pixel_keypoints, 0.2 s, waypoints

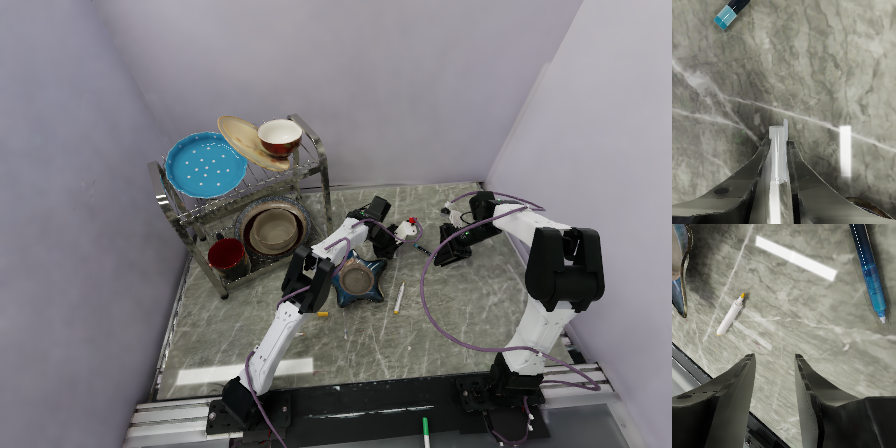R 318 109 883, -59 41 70, 79 11 60, 34. L 188 101 978, 71 43 56, 4 77 -64, 13. Camera 850, -3 -63 -78

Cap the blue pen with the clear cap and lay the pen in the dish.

R636512522604545533617536531 L535517463562536468559529460
